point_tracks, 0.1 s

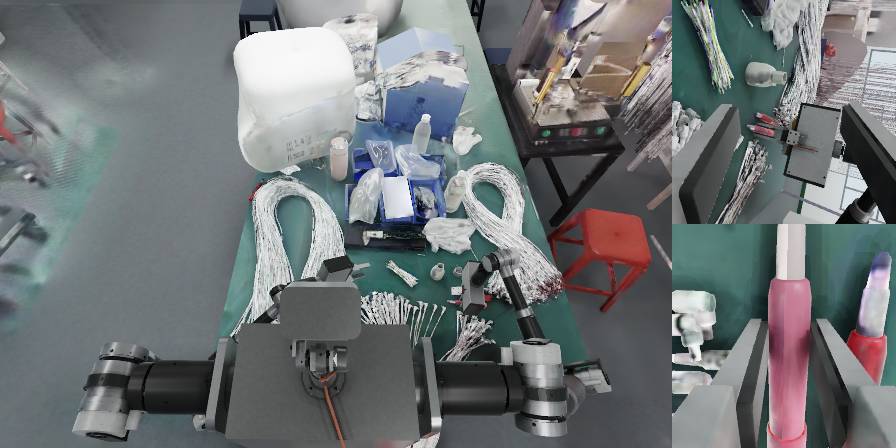R 436 269 1358, 1 54 84, 13 -83 54, 15. L 86 147 1243, 84 -15 53, 30 -69 -66, 41. Camera 1301, 0 -55 -84
0: (472.3, 287.9, 1.257)
1: (462.6, 306.8, 1.348)
2: (462.2, 297.2, 1.367)
10: (331.2, 278.9, 1.179)
11: (366.6, 264.6, 1.223)
12: (359.9, 276.4, 1.263)

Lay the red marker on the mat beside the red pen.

0: (472.3, 287.9, 1.257)
1: (462.6, 306.5, 1.349)
2: (462.2, 297.5, 1.366)
10: (331.2, 278.9, 1.179)
11: (366.6, 264.6, 1.223)
12: (359.8, 276.4, 1.263)
